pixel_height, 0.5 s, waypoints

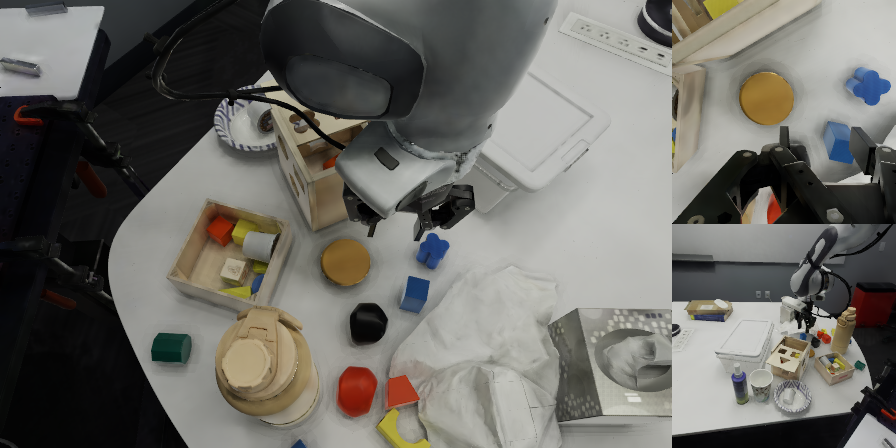R 71 477 241, -5 100 1, 100 5 -7, 54. Camera 612, 0 89 46, 100 0 0

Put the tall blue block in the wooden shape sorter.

R424277103498523495499
